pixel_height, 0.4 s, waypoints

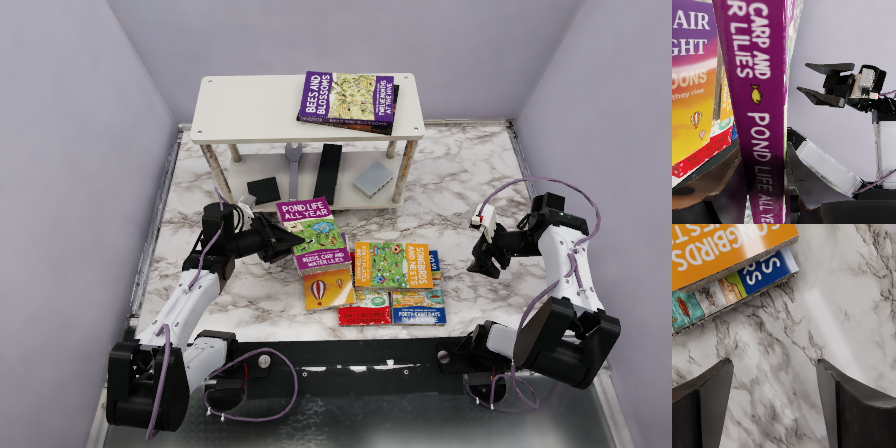R 345 822 371, -60 75 29, 43 0 90, 64. L -88 774 385, 79 37 48, 30 -93 21, 23. Camera 945, 0 87 49, 100 0 0

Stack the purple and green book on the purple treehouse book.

R476255123500500500501 L306238248515501495477
